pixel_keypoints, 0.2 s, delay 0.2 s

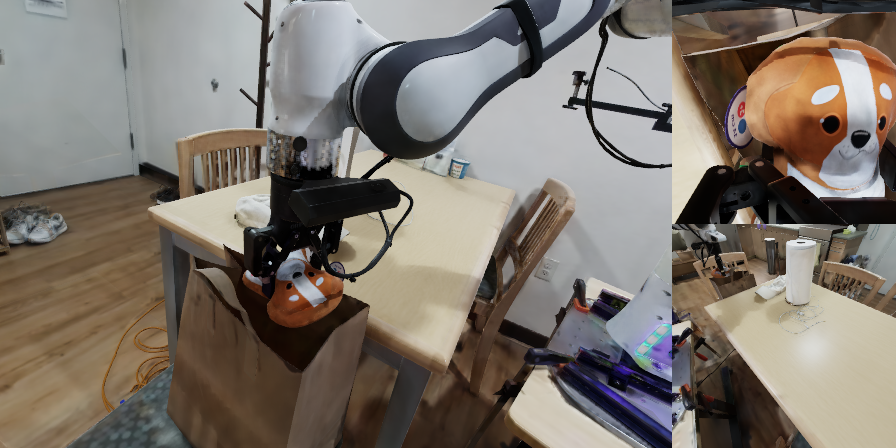R -63 87 492, -13 90 42, -76 18 -62, 73. Camera 390, 16 -89 -42

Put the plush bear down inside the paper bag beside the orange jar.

R455537561462631530432649582
